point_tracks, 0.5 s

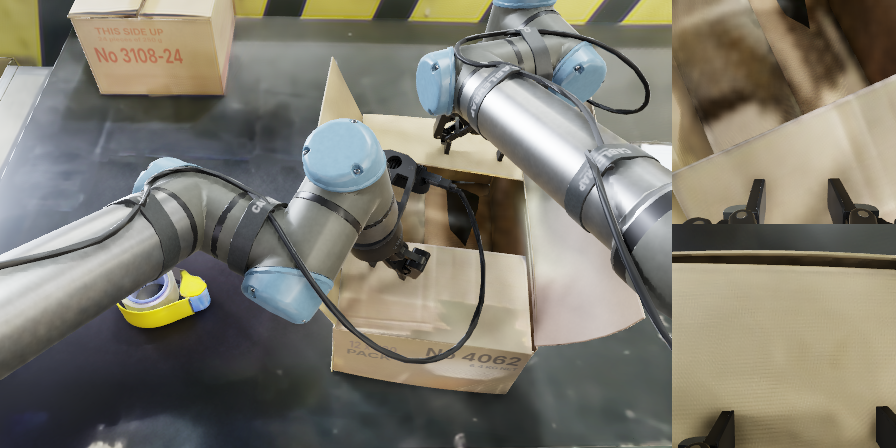R 239 -118 938, -2 60 80, 99 10 -5, 87. L 77 60 776, 25 40 88, 85 34 -40, 44. Camera 855, 3 -59 -80
0: (489.0, 103.9, 0.842)
1: (441.0, 153.8, 0.941)
2: (502.4, 159.8, 0.935)
10: (373.5, 233.6, 0.670)
11: (409.0, 273.6, 0.763)
12: (369.6, 257.1, 0.789)

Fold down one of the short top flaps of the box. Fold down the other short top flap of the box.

0: (487.6, 106.8, 0.845)
1: (439.9, 156.2, 0.944)
2: (501.1, 162.3, 0.939)
10: (373.1, 232.9, 0.678)
11: (408.3, 274.6, 0.769)
12: (369.9, 256.7, 0.796)
